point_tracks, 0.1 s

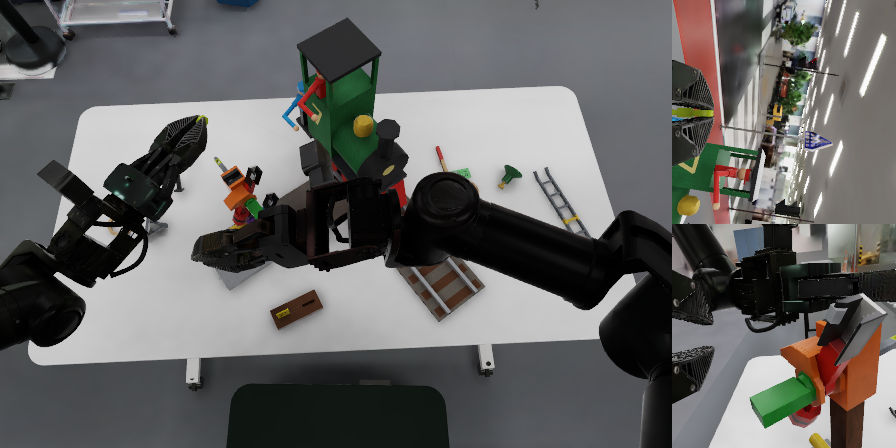R -191 51 625, -90 23 37, 44 39 81, 21. L -217 -158 688, 56 -79 25, 81 46 -36, 6. Camera 856, -1 -39 -92
0: (273.9, 241.3, 0.580)
1: (193.1, 254.7, 0.609)
2: (212.7, 264.1, 0.642)
10: (147.7, 182.4, 0.658)
11: (204.1, 127.2, 0.683)
12: (192.6, 121.0, 0.693)

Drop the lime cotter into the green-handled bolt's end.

0: (273.1, 247.6, 0.599)
1: (194.7, 260.8, 0.627)
2: (214.5, 270.3, 0.661)
10: (148.9, 188.9, 0.660)
11: (203.8, 131.4, 0.673)
12: (195.4, 125.8, 0.680)
